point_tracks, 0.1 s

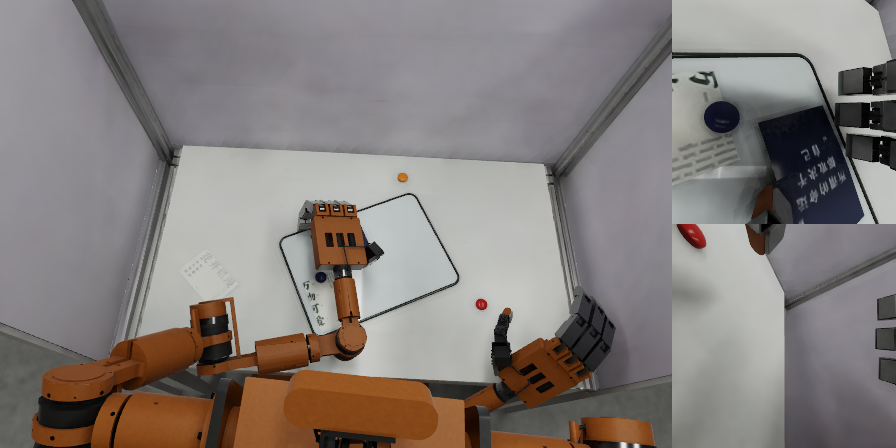R 465 222 1144, 7 -43 90, -100 -9 3, 114, tips -129 -30 147, -226 -162 111, -204 -195 108, -176 -221 95. L 6 64 1275, -17 54 83, -81 -55 19, 75, tips -130 51 137, -176 145 122, -142 164 127, -115 188 116. Camera 1214, 2 -42 -91
0: (547.7, 350.6, 1.036)
1: (559.3, 319.8, 1.142)
2: (502.7, 314.4, 1.146)
3: (-0.129, -0.030, 0.147)
4: (-0.226, -0.162, 0.111)
5: (-0.204, -0.195, 0.108)
6: (-0.176, -0.221, 0.095)
10: (346.6, 224.0, 1.175)
11: (323.8, 238.2, 1.284)
12: (352.6, 258.3, 1.266)
13: (-0.130, 0.051, 0.137)
14: (-0.176, 0.145, 0.122)
15: (-0.142, 0.164, 0.127)
16: (-0.115, 0.188, 0.116)

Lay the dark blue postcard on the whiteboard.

0: (547.6, 350.6, 1.036)
1: (559.3, 319.9, 1.142)
2: (502.7, 314.4, 1.146)
4: (-0.225, -0.162, 0.112)
10: (351.7, 225.0, 1.174)
11: (328.7, 238.6, 1.283)
12: (356.6, 259.4, 1.264)
13: (-0.130, 0.050, 0.137)
14: (-0.177, 0.145, 0.122)
16: (-0.115, 0.189, 0.116)
